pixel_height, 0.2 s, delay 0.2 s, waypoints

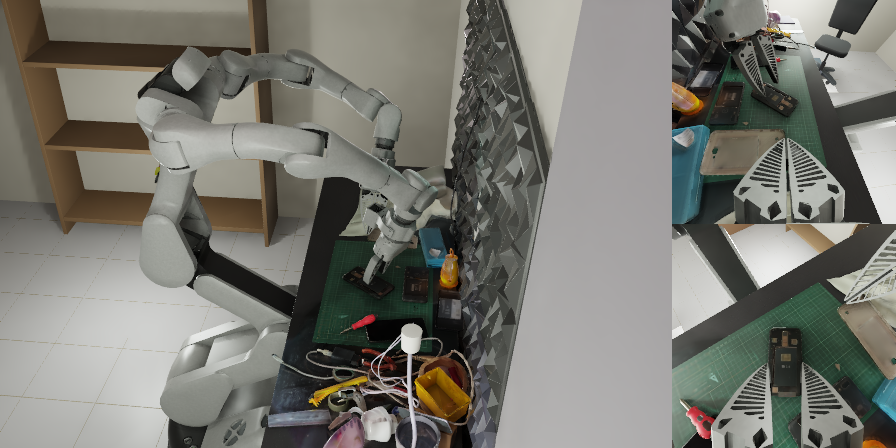R 106 1197 1508, -26 94 23, 66 0 75, 53. L 94 1171 1681, -19 82 -54, -98 -11 17, 0. Camera 1244, 0 56 83, 100 0 0

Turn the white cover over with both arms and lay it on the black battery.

R375273052504503502502 L370220108490480526499
